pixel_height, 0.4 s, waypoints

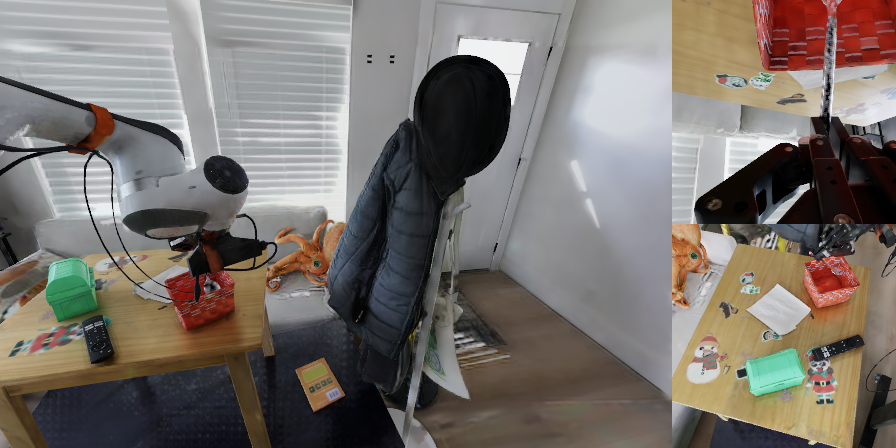R -342 324 596, -52 67 53, -73 -3 -68, 8. Camera 478, 1 39 92, 100 -1 0

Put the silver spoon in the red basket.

R200255126505501501492
